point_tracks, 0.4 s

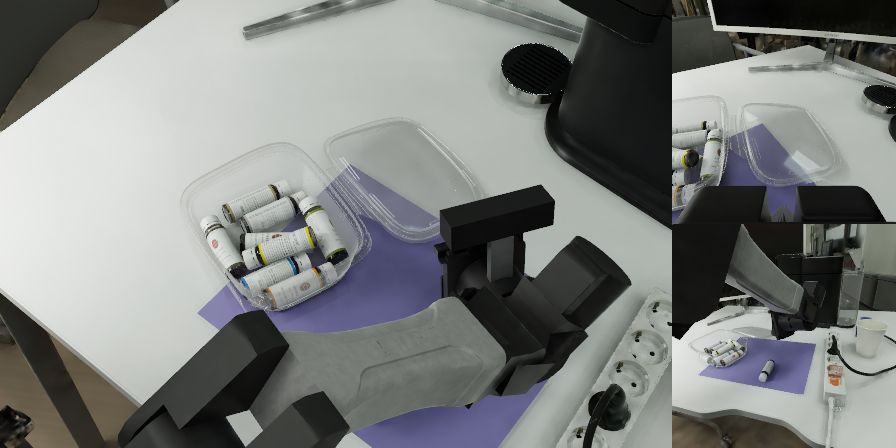R 114 34 896, -28 -57 77, 96 -24 16, 0. Camera 819, 0 -58 -81
0: (499.8, 338.2, 0.804)
1: (440.2, 260.5, 0.895)
2: (458.9, 255.5, 0.898)

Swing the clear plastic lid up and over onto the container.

0: (498.9, 352.4, 0.824)
1: (437.0, 275.8, 0.914)
2: (455.0, 270.8, 0.918)
